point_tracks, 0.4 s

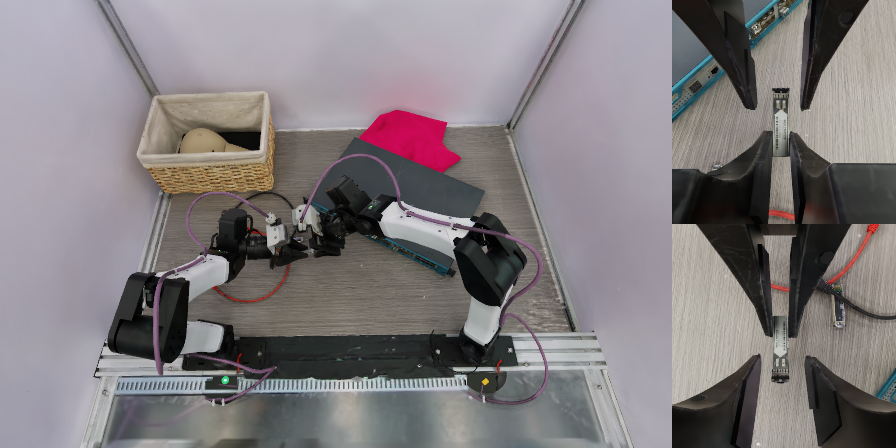R -52 58 939, -75 38 54, -14 -89 43, 35. L -83 70 949, 96 -3 26, 15 89 -43, 12. Camera 951, -3 -50 -87
0: (351.7, 228.8, 0.874)
1: (316.9, 256.4, 0.927)
2: (314.3, 236.8, 0.951)
10: (256.7, 253.3, 0.918)
11: (304.8, 256.7, 0.942)
12: (303.4, 245.2, 0.956)

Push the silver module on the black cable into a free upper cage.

0: (352.0, 233.2, 0.890)
1: (316.9, 257.4, 0.945)
2: (315.3, 243.5, 0.963)
10: (256.7, 253.3, 0.918)
11: (304.5, 254.5, 0.945)
12: (303.7, 247.4, 0.953)
